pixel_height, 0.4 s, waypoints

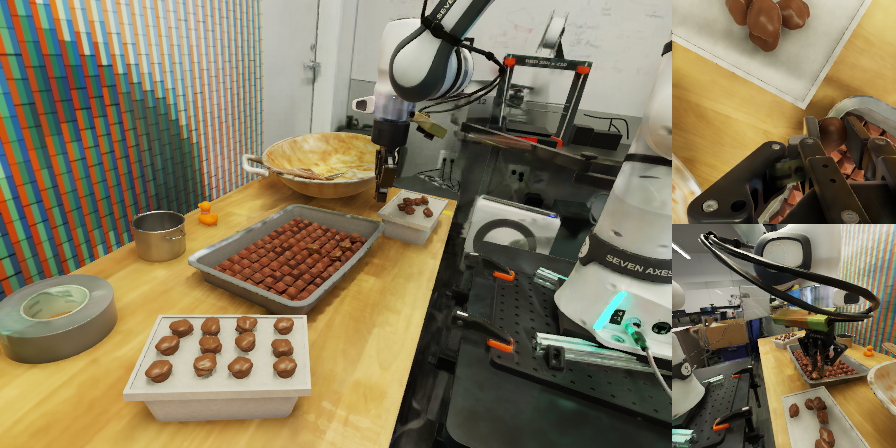R 129 300 798, 1 100 -1, 4 -1 -100, 21. Camera 414, 4 43 90, 100 -9 0

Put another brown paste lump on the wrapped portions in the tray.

R338209097501501500499
